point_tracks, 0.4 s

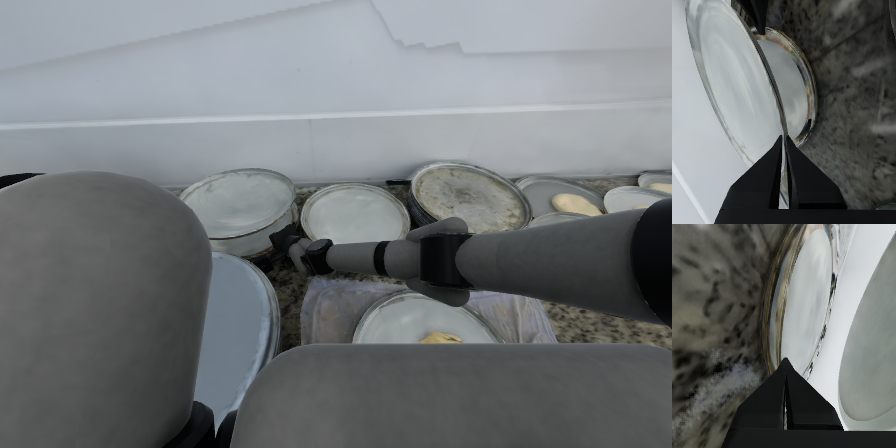R -172 54 747, -59 -5 81, -38 -86 -33, 0. L -371 23 641, 30 16 94, -37 93 -4, 4. Base. Camera 609, -1 -70 -72
0: (296.5, 247.5, 0.650)
1: (279.4, 245.2, 0.751)
2: (276.3, 239.5, 0.744)
10: (140.8, 225.9, 0.528)
11: (187.6, 237.7, 0.640)
12: (191.4, 228.8, 0.641)
base: (0.000, 0.000, 0.000)

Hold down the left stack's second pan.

0: (297.2, 248.6, 0.652)
1: (280.7, 246.9, 0.753)
2: (277.6, 241.2, 0.747)
10: (135.5, 221.8, 0.517)
11: (185.5, 231.3, 0.630)
12: (188.3, 223.8, 0.630)
